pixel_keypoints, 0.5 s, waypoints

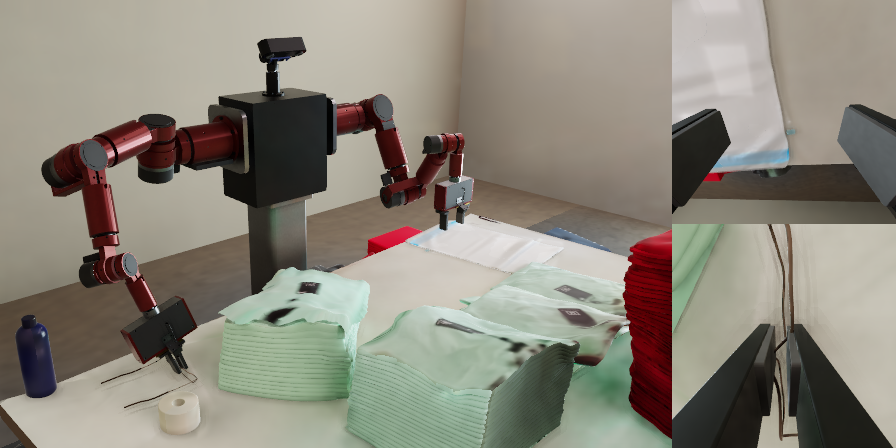R -370 333 1511, 33 88 34, -71 47 -52, 7. L 388 -4 2145, 0 93 36, -73 24 -63, 78. Camera 858, 0 -94 -34

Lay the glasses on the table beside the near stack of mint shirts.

R319604491345664490337671492
